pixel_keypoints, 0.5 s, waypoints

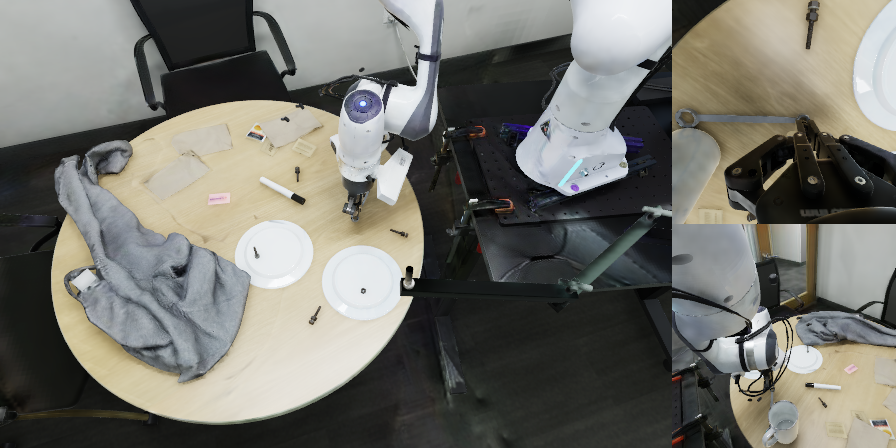R 50 -35 1068, 1 53 85, -36 80 -49, 12. Camera 925, 0 -53 -85

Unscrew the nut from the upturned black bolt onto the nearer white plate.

R521435501521475498518484503
